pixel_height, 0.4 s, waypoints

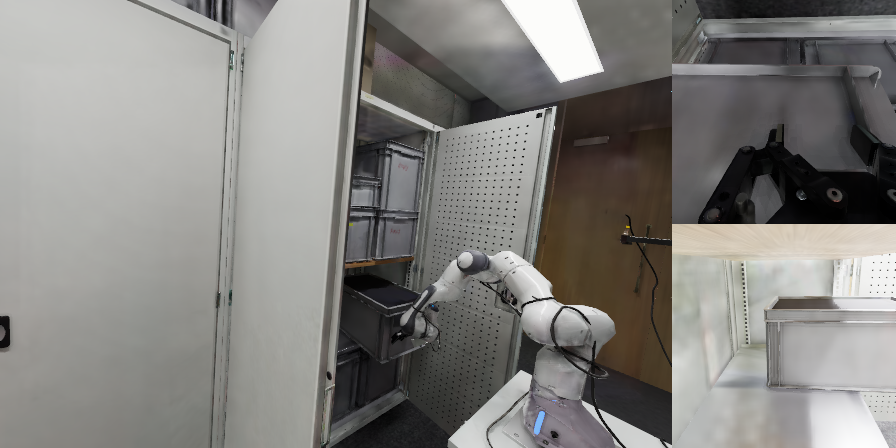R 404 732 1300, -31 83 47, -83 1 -56, 70. Camera 854, 1 8 100, 100 -9 0

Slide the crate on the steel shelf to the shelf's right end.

R393334137504498504499
